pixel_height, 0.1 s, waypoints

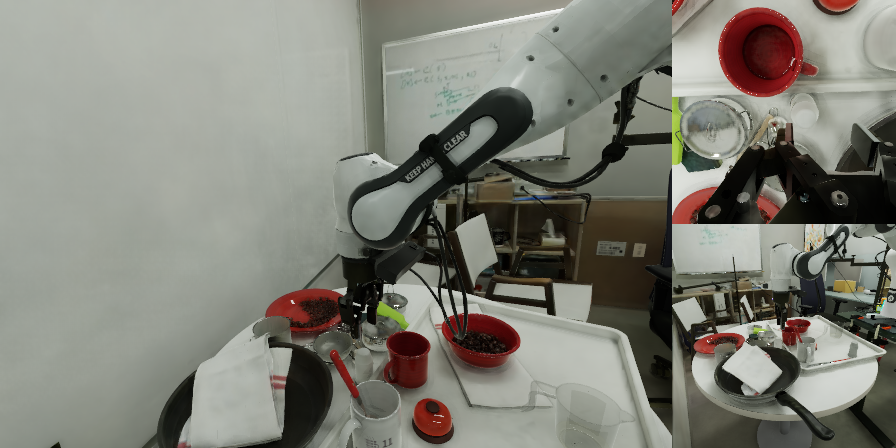R 32 360 554, 0 100 2, -59 1 -80, 55. Camera 497, -2 24 97, 100 7 0

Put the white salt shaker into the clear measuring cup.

R362331125498505501501
